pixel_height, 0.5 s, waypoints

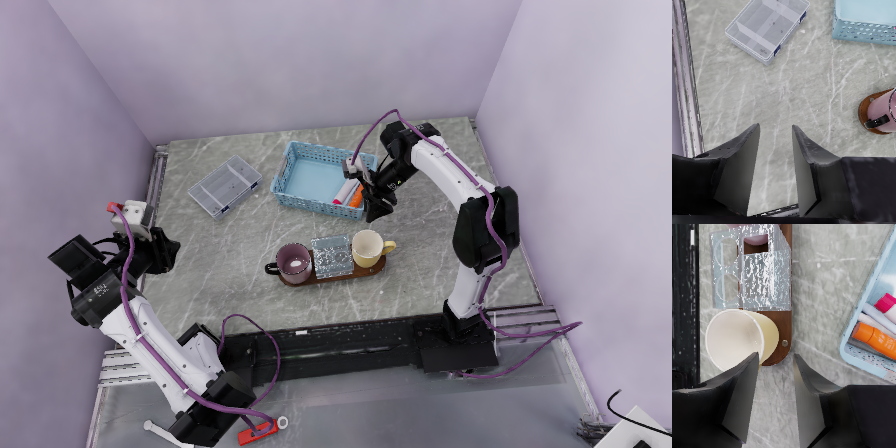R 69 766 444, -67 70 -27, -15 23 96, 34. L -380 680 320, 13 48 87, 99 -2 -14, 34. Camera 940, -1 88 47, 100 2 0

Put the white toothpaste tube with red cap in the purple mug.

R371199162483558452500 L168243260500500500501
